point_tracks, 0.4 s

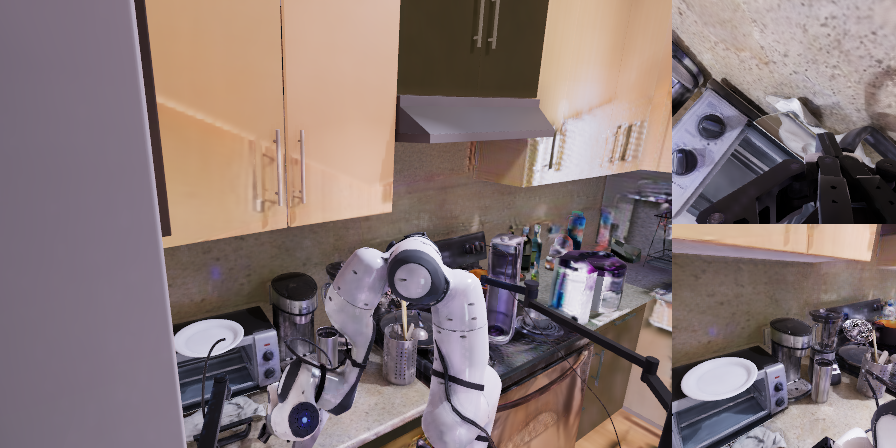R -191 557 1139, -36 40 84, -50 68 -54, 0. Camera 926, 0 -96 -27
0: (279.1, 419.3, 1.038)
1: (271.3, 415.7, 1.145)
2: (267.2, 422.3, 1.134)

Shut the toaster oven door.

0: (272.0, 419.3, 1.100)
1: (265.5, 417.0, 1.206)
2: (261.5, 423.3, 1.195)
